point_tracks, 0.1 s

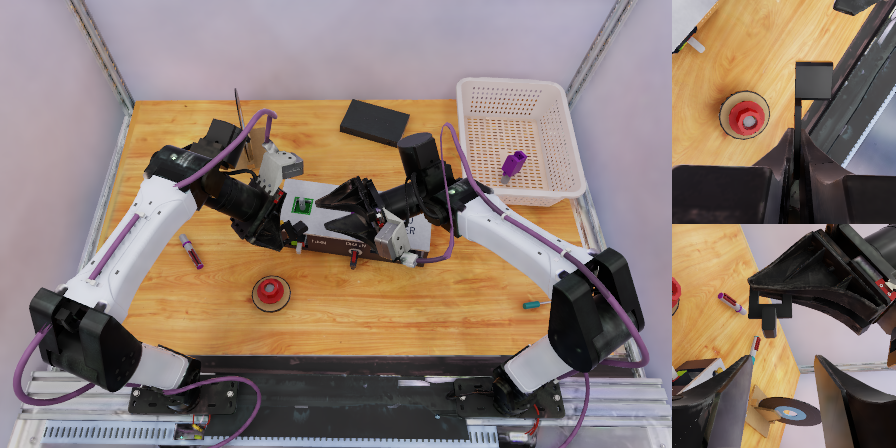R -13 -12 825, -93 36 1, -28 -73 -63, 47. L -100 30 841, 66 34 67, 52 44 -73, 3. Camera 974, 0 -50 -87
0: (393.8, 192.1, 0.824)
1: (333.9, 231.1, 0.846)
2: (322.5, 202.4, 0.804)
10: (222.7, 217.3, 0.761)
11: (281.6, 244.4, 0.833)
12: (275.9, 238.2, 0.850)

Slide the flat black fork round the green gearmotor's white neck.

0: (391.9, 200.0, 0.830)
1: (333.7, 241.2, 0.848)
2: (321.5, 212.1, 0.808)
10: (220.6, 221.4, 0.759)
11: (280.2, 249.4, 0.828)
12: (275.6, 244.2, 0.844)
